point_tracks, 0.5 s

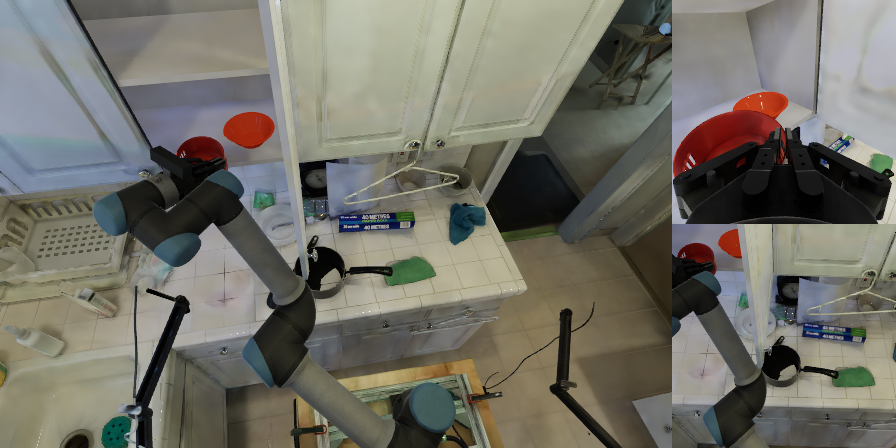R -298 -150 896, 45 -47 75, 85 49 -20, 6. Camera 1245, 0 -57 -82
0: (179.7, 182.8, 0.805)
1: (213.3, 162.0, 0.899)
2: (221.2, 166.7, 0.893)

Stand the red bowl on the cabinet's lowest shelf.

0: (181.1, 160.6, 0.841)
1: (207.3, 141.8, 0.937)
2: (214.1, 144.8, 0.936)
